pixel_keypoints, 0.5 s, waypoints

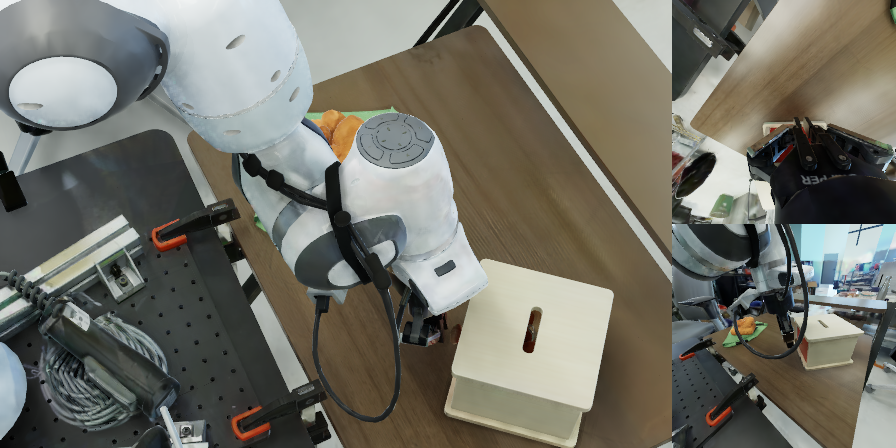R 113 117 1360, 17 56 81, 29 -81 51, 14. Camera 1265, 1 -53 -85

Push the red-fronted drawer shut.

R560482432554637425579517453
